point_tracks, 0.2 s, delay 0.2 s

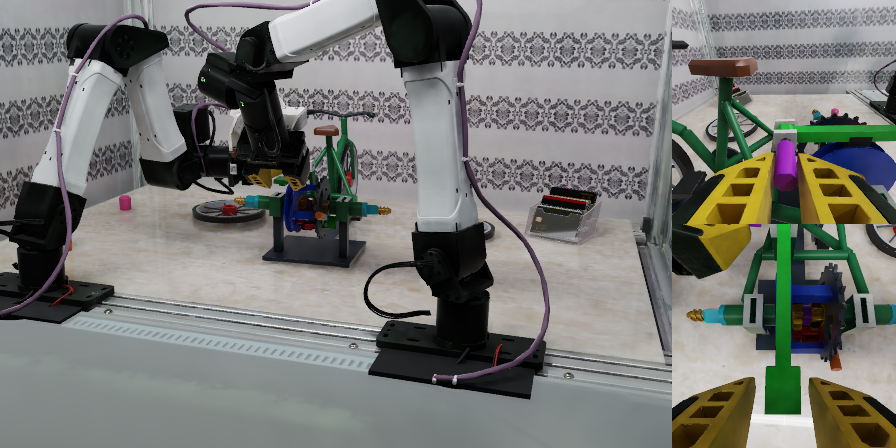R -85 -65 1184, 13 63 76, 97 7 -23, 36. L -88 -102 1322, 97 7 -24, -25 28 -93, 13. Camera 398, 1 -96 -27
0: (265.4, 126.3, 1.092)
1: (264.3, 181.4, 1.190)
2: (298.4, 183.6, 1.177)
10: (221.3, 162.3, 1.351)
11: (282.5, 167.4, 1.306)
12: (288.3, 163.6, 1.337)

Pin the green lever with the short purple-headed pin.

0: (266.1, 125.3, 1.092)
1: (265.0, 179.9, 1.191)
2: (299.9, 182.0, 1.177)
10: (220.0, 164.6, 1.352)
11: (281.6, 169.3, 1.310)
12: (286.8, 166.1, 1.337)
